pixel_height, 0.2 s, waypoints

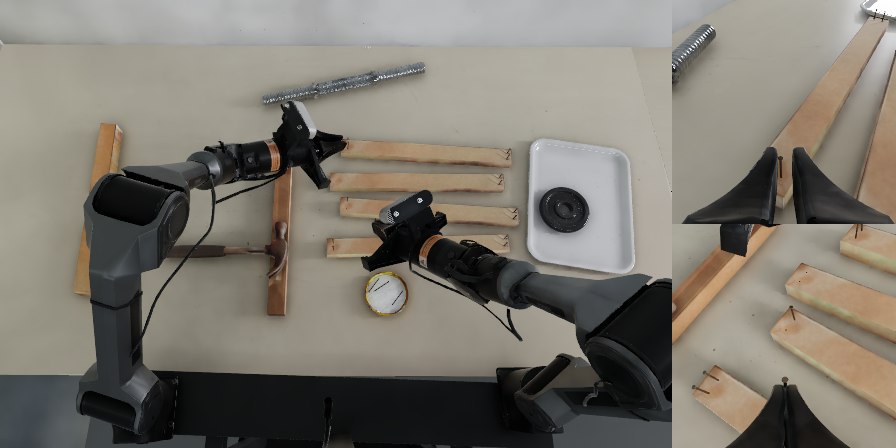R 76 766 274, -52 67 53, 81 19 55, 0. L 2 785 451, 83 40 39, 44 -1 -90, 9. Camera 851, 0 94 34, 100 0 0

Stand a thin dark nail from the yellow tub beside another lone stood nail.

R376222076515477496499 L337143066500500500499
